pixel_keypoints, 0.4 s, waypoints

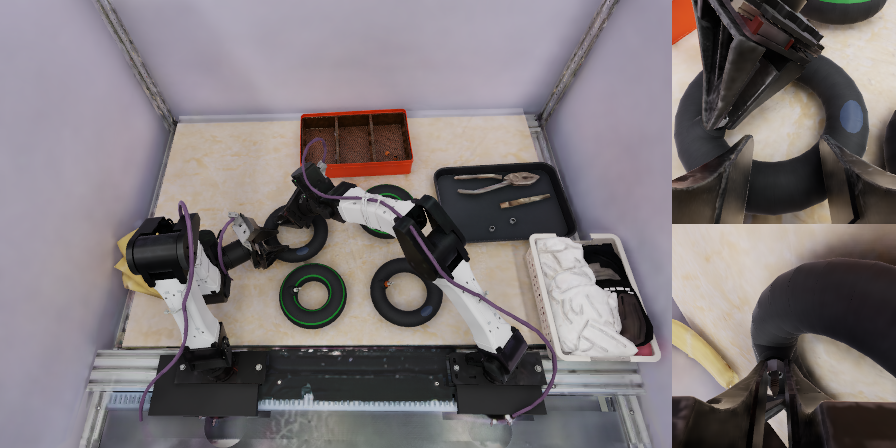R -144 -14 1080, -58 7 81, 67 60 43, 12. L -146 39 1043, 83 -44 34, 56 70 -44, 50. Camera 979, -4 -48 -88

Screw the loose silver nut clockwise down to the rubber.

R472487502441481499454506505 L402564508451548511440522513
